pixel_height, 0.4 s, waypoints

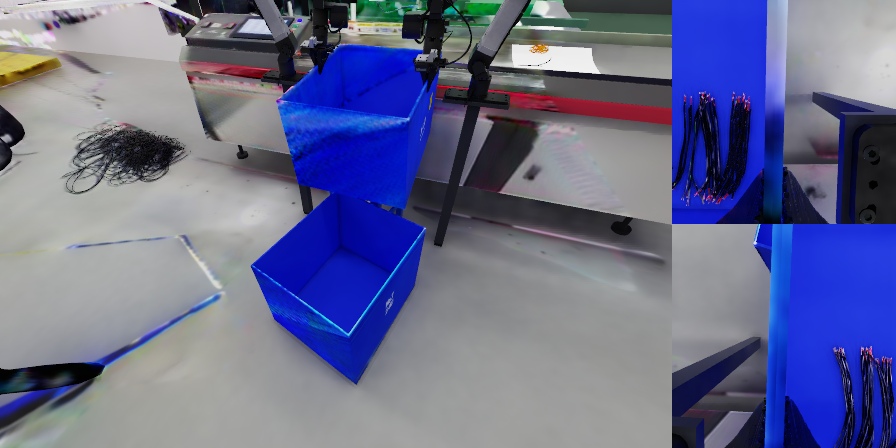R 277 461 1078, -8 94 -33, -92 5 38, 7. L -89 459 1282, -10 96 -28, -92 2 40, 7. Camera 519, -4 71 71, 100 5 0

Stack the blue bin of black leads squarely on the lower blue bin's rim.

R427083077498500502493 L318066078500500500493
